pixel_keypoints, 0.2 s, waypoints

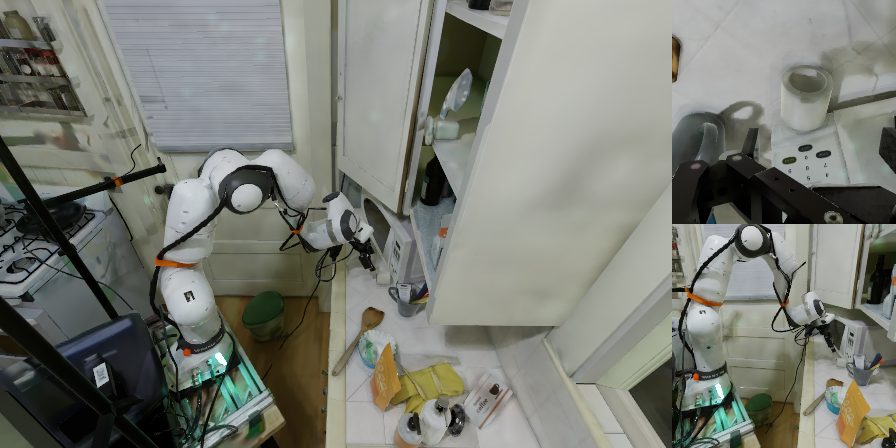R 145 148 1253, 48 69 54, 6 -64 77, 88. Camera 1025, 0 -77 -63

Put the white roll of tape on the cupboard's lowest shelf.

R527534514540579514539549513
